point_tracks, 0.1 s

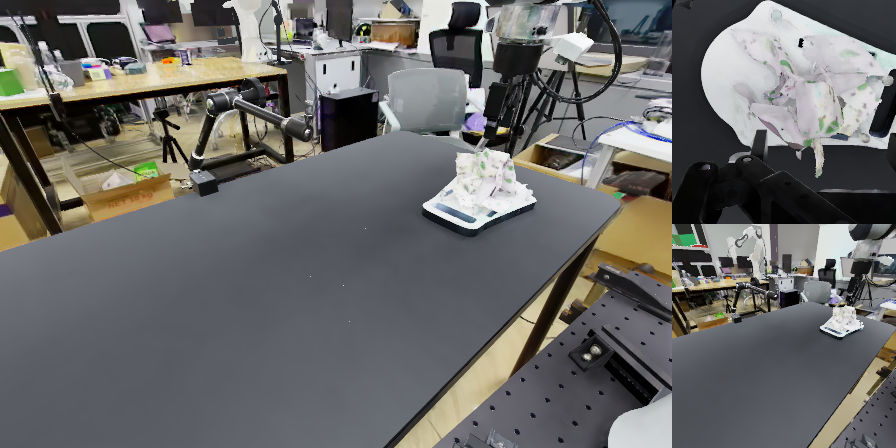R 328 -185 673, 2 83 56, -63 44 -63, 87. Camera 384, -1 -83 -55
0: (513.8, 68.6, 0.606)
1: (505.2, 126.3, 0.707)
2: (488.0, 140.4, 0.639)

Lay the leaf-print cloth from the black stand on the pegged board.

0: (520.4, 44.2, 0.583)
1: (510.2, 107.7, 0.684)
2: (493.1, 119.9, 0.616)
